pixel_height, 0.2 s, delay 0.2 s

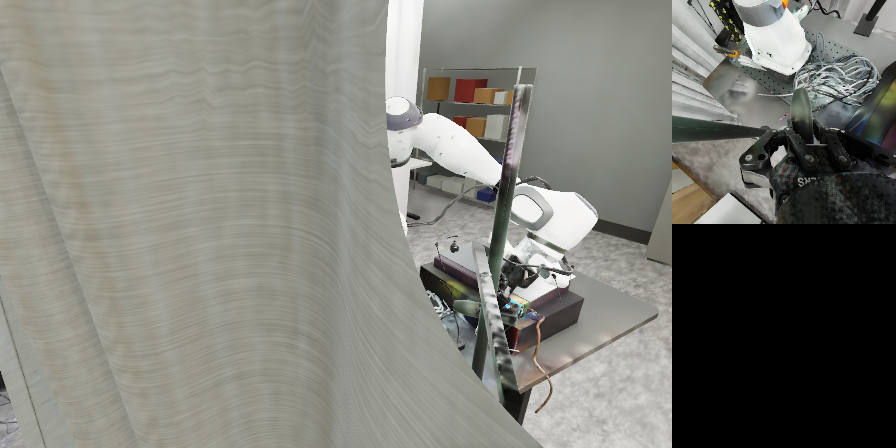R 372 552 775, -50 86 9, 40 13 91, 40. Camera 728, 0 38 93, 100 0 0

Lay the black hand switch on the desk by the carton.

R500332128522487494460
